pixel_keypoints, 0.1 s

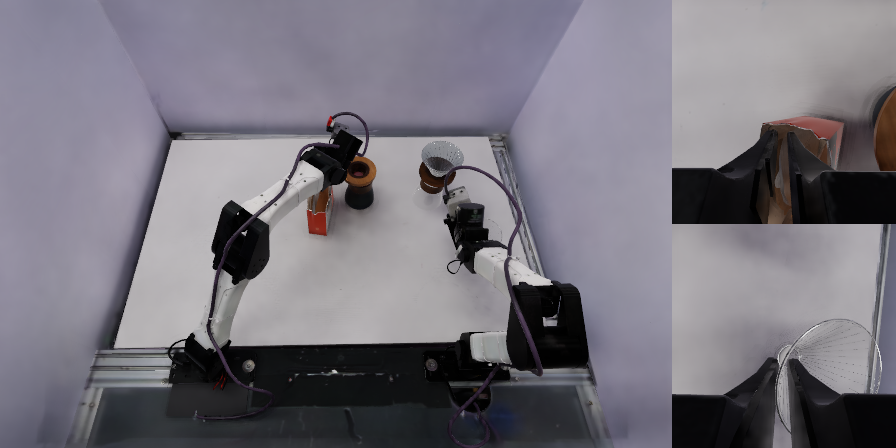R 361 26 1016, 26 -29 92, 89 -30 -34, 7. L -47 -143 1038, -20 -31 93, 95 17 26, 7. Camera 953, 0 -51 -86

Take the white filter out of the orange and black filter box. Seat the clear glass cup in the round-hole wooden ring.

R634537500627515499633513501 L492438500487425499480423501
